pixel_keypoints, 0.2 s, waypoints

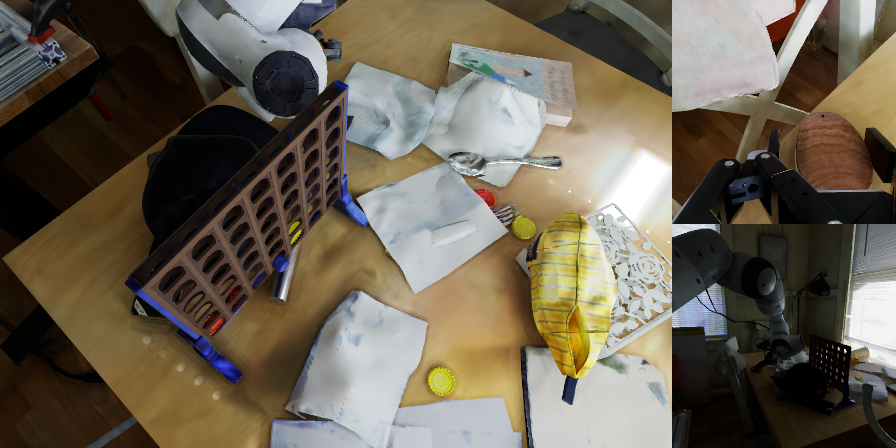R -65 -308 739, -4 -49 87, 100 -2 4, 65. Camera 548, 1 -45 -89

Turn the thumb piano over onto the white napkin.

R463253511451240512477239510
